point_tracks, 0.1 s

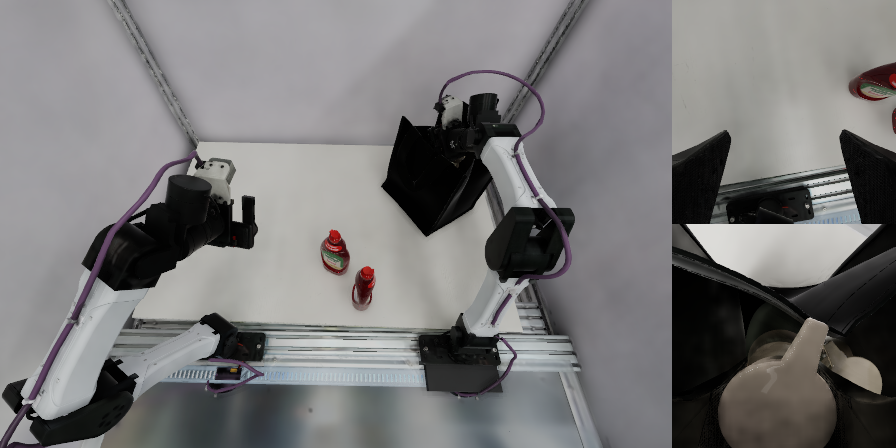R 295 -205 857, -29 -22 93, 90 -40 18, 47. L -217 -1 623, 15 -33 93, 98 17 -10, 86. Camera 855, 0 -52 -86
0: (466.1, 153.7, 0.745)
1: (427.5, 157.9, 0.851)
2: (446.8, 149.6, 0.863)
10: (201.0, 246.2, 0.511)
11: (257.6, 227.9, 0.618)
12: (210.0, 219.5, 0.628)

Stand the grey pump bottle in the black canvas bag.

0: (458.4, 170.6, 0.773)
1: (427.4, 179.2, 0.884)
2: (434.3, 176.5, 0.892)
10: (201.0, 246.2, 0.511)
11: (257.6, 227.9, 0.618)
12: (209.9, 219.5, 0.628)
